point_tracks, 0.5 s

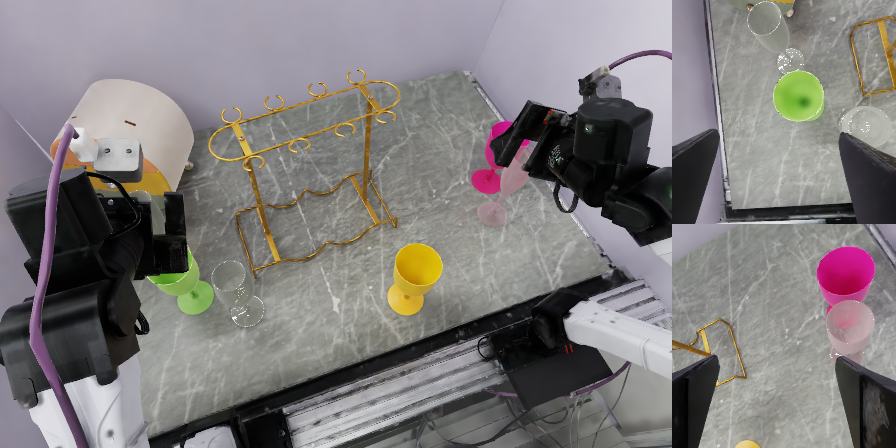R 311 -128 694, -8 -58 81, 96 16 21, 92. L -268 21 547, -28 -37 89, 96 -3 29, 91. Camera 833, 0 -51 -86
0: (560.1, 183.4, 0.597)
1: (493.1, 140.3, 0.682)
2: (551.2, 153.4, 0.706)
10: (113.8, 285.8, 0.441)
11: (176.9, 238.5, 0.563)
12: (84.2, 241.8, 0.531)

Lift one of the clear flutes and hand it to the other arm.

0: (581.2, 170.7, 0.611)
1: (505.6, 153.2, 0.715)
2: (566.1, 153.9, 0.728)
